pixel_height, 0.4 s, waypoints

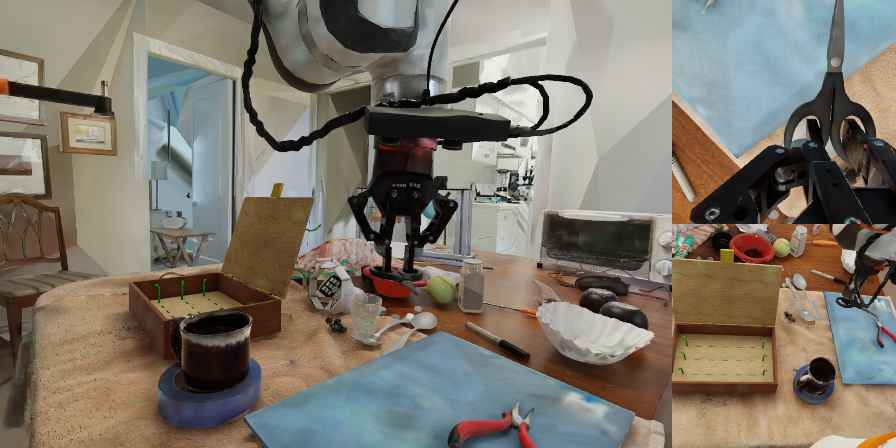R 79 88 428, -1 100 1, -100 -1 -4, 20. Camera 233, 0 9 100, 100 -3 0

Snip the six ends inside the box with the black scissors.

R365247165499546502490
